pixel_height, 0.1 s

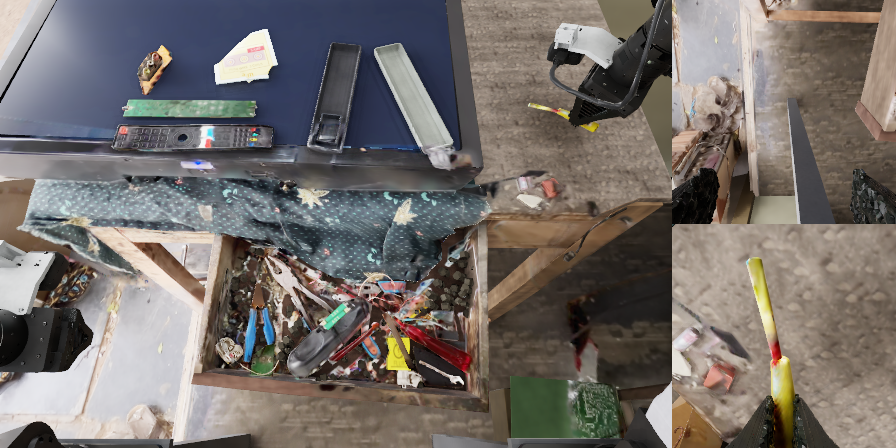R 347 458 397, -14 99 7, 61 4 79, 11. L -352 509 94, 1 98 20, 100 0 -3, 65. Camera 550, -1 90 44, 100 1 0

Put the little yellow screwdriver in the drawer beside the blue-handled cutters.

R595108118502500499489 L060337042500500500501
